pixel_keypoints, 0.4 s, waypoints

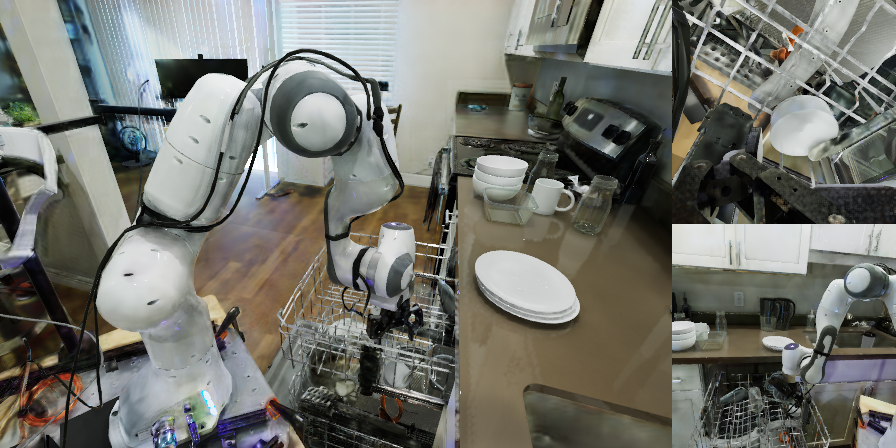R 157 321 873, 5 92 38, 97 -15 22, 85. Camera 484, 2 -88 -48

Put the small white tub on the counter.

R560658526540718519576707519
